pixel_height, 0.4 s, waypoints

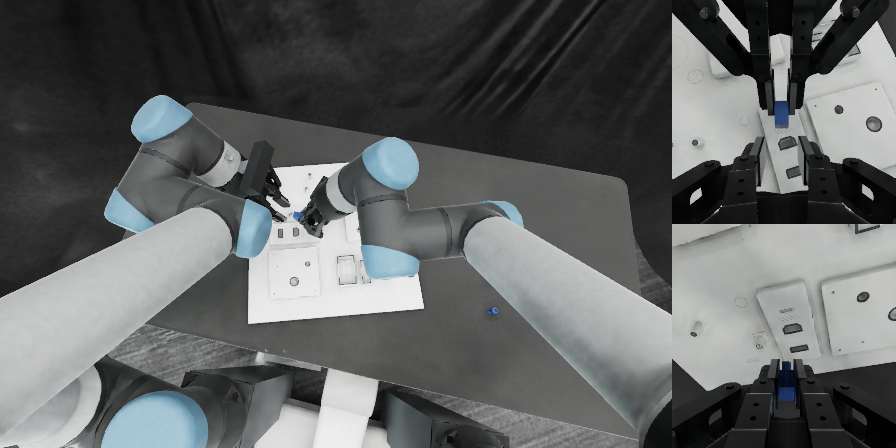R -62 652 281, -50 86 9, -18 0 -98, 11. L -117 639 291, 48 87 -10, -18 -1 -98, 26. Camera 758, 0 93 37, 100 0 0

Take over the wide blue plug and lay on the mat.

R307216106500500500489 L288213107500500500499
